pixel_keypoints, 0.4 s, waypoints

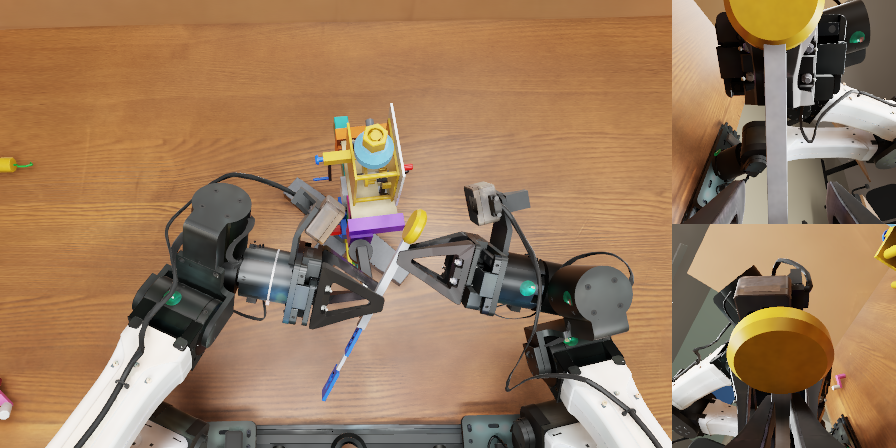R 79 37 627, -98 -19 -6, -2 -20 98, 8. L 38 78 630, 98 20 5, 0 22 -98, 42. Camera 913, 0 -34 -94

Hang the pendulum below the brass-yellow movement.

R676581500572555507570548494 L428579503536621510531595502
